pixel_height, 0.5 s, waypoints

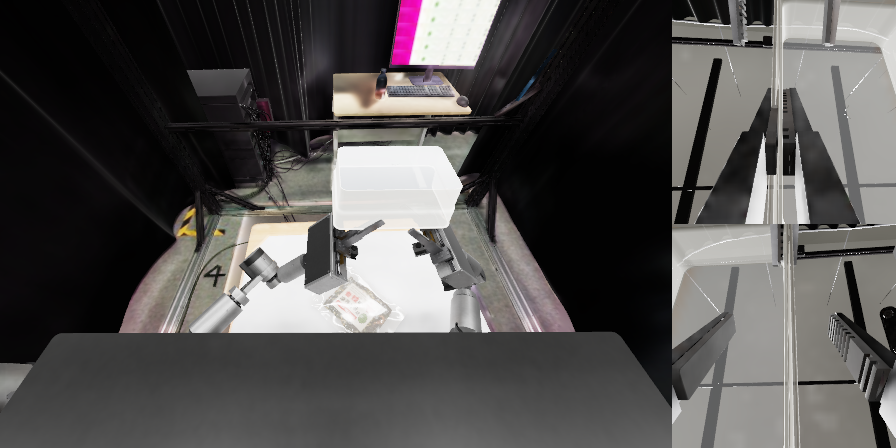R 138 338 273, -73 -68 2, 4 -7 -100, 55. L 75 339 269, 75 -65 7, -3 8 100, 3. Base. Head 0 52. Camera 738, -1 79 62, 100 1 0

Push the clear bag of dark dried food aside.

R405251295501507450499 L377223399500500500498 B500500502
